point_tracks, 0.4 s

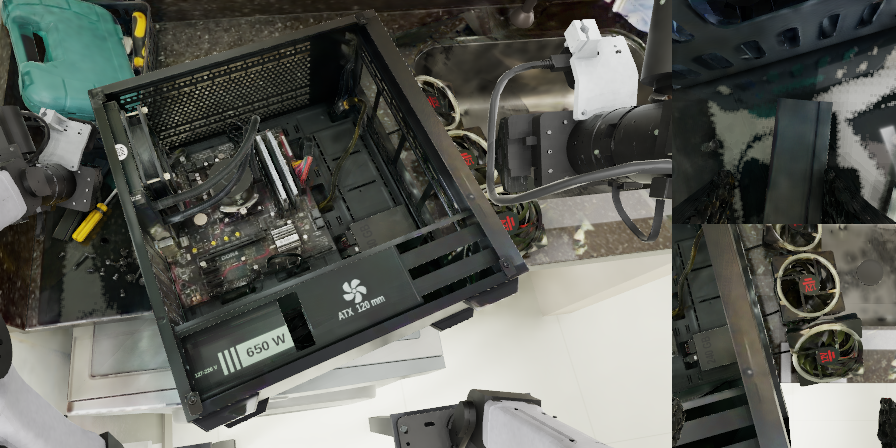R 212 -74 488, -12 -11 99, 99 -10 11, 94. L -410 -74 767, -8 -17 98, 97 23 12, 46. Camera 725, 7 -38 -92
0: (625.1, 145.8, 0.369)
1: (488.4, 156.7, 0.482)
2: (592.7, 147.8, 0.494)
10: (44.5, 185.1, 0.649)
11: (104.1, 183.4, 0.771)
12: (62.1, 173.7, 0.763)

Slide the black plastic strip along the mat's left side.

10: (43.5, 187.9, 0.648)
11: (93.5, 181.2, 0.770)
12: (48.2, 176.1, 0.754)
